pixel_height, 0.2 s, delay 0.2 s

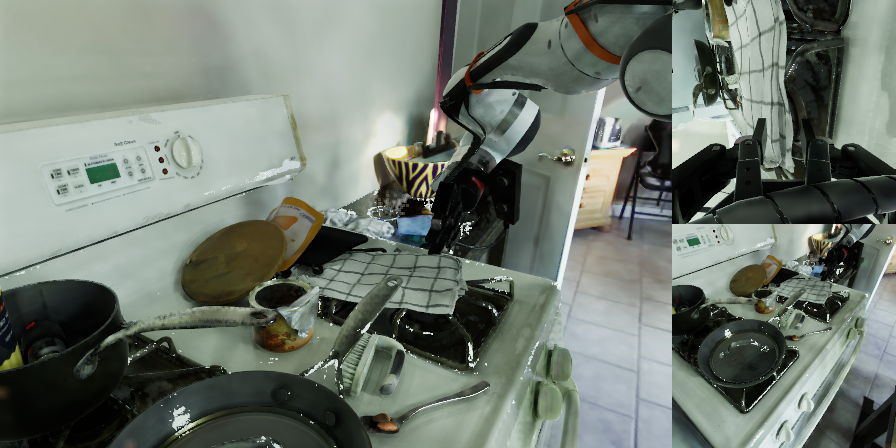R 166 315 716, -48 46 -75, 26 89 39, 33. Camera 373, 0 36 93, 100 0 0

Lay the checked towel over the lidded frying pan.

R425256048501502500501
